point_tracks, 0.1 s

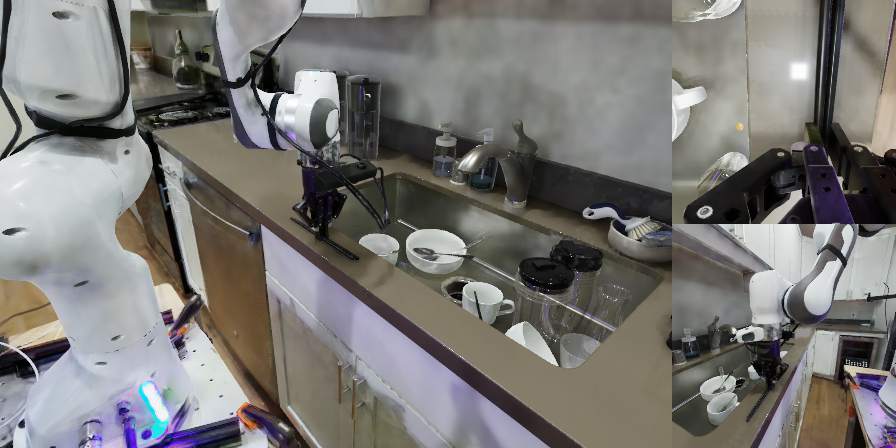R -32 21 911, 1 89 45, -79 29 -54, 12. Camera 467, -1 -88 -48
0: (319.8, 183.6, 0.857)
1: (327.3, 231.4, 0.920)
2: (315.7, 235.7, 0.903)

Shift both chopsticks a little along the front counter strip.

0: (319.8, 184.1, 0.858)
1: (326.0, 231.6, 0.922)
2: (317.4, 235.0, 0.909)
